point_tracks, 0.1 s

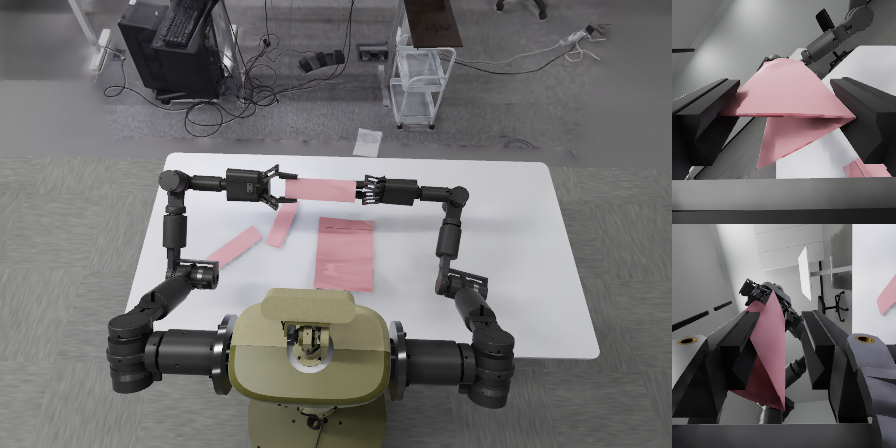R 42 -107 1227, -100 -6 0, -3 58 81, 29. L -123 -106 1191, 100 6 1, -5 95 30, 58. Camera 1379, 2 -46 -89
0: (388.4, 191.6, 1.227)
1: (350.1, 184.1, 1.207)
2: (349.1, 194.5, 1.247)
10: (254.7, 186.2, 1.191)
11: (294.5, 201.1, 1.203)
12: (295.1, 175.6, 1.180)

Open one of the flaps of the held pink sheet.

0: (388.0, 192.5, 1.227)
1: (349.6, 184.8, 1.207)
2: (348.6, 195.7, 1.247)
10: (255.0, 185.9, 1.190)
11: (294.9, 200.0, 1.202)
12: (295.3, 175.4, 1.179)
